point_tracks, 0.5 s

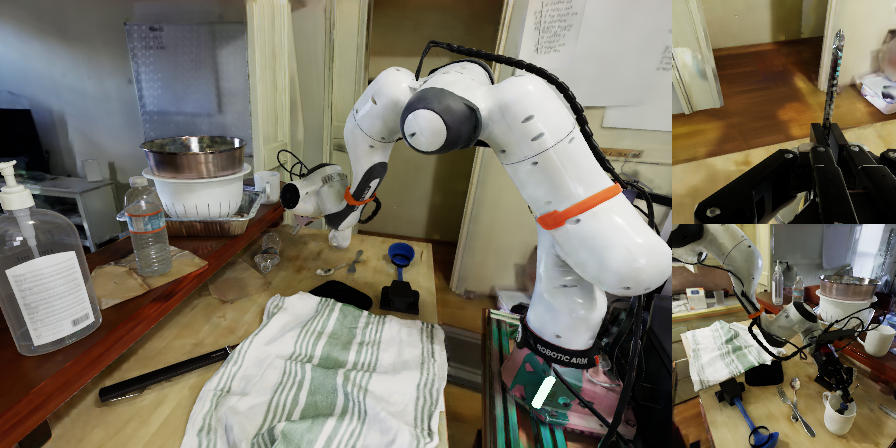R 25 -50 1141, 42 6 91, 88 22 -42, 8. Camera 519, 4 -93 -38
0: (327.9, 206.1, 1.032)
1: (339.5, 209.1, 1.147)
2: (346.5, 210.7, 1.135)

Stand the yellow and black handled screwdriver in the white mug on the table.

0: (327.8, 206.1, 1.032)
1: (331.4, 207.3, 1.161)
2: (355.1, 212.6, 1.120)
